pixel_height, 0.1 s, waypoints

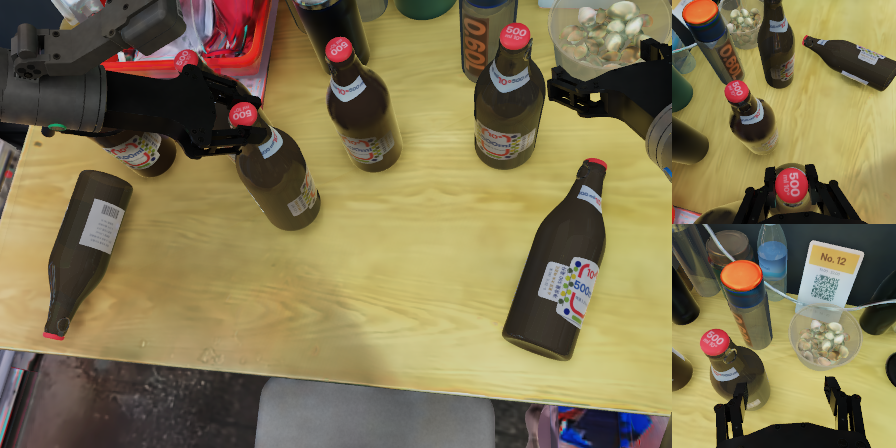R 136 483 304, -16 59 79, 98 0 20, 72. L -194 464 280, 70 70 14, 21 0 -98, 29. Camera 704, -22 92 33, 97 23 0

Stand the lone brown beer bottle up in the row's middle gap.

L252115246501501499471
